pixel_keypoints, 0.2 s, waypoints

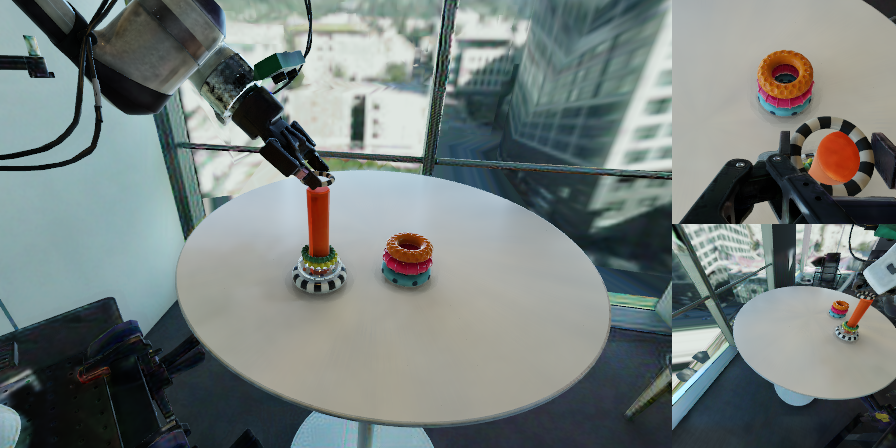R -28 -83 575, 70 68 23, -17 47 -86, 60. Camera 417, 1 -88 -48

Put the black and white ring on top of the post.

R430352477486424449481437508
